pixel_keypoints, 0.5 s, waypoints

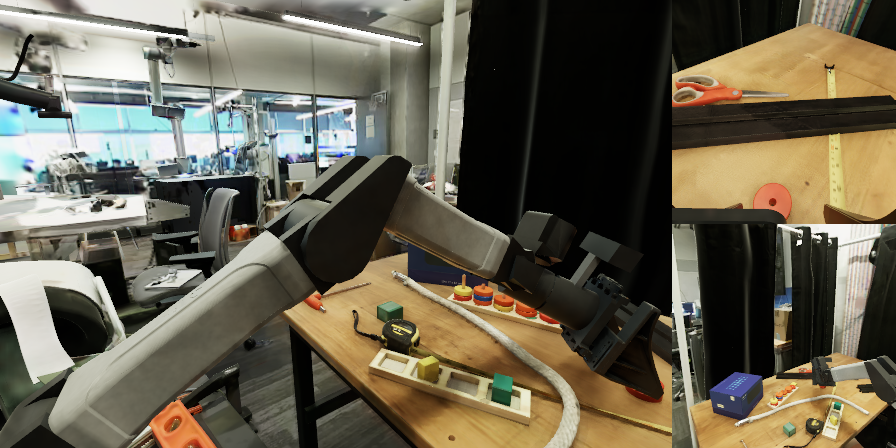R 392 196 435, 86 45 -22, -32 14 -94, 71. Camera 330, -3 -98 -21

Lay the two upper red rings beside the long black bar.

R689578496762622506796673498
